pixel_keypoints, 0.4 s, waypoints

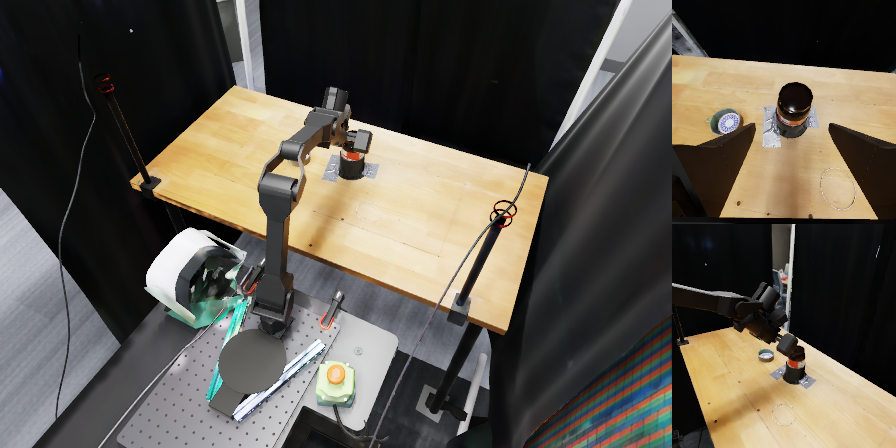R 20 -241 1314, 22 -4 97, 95 24 -21, 84. Camera 1031, 0 -64 -77

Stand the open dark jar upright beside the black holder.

R506373566498375561533387559
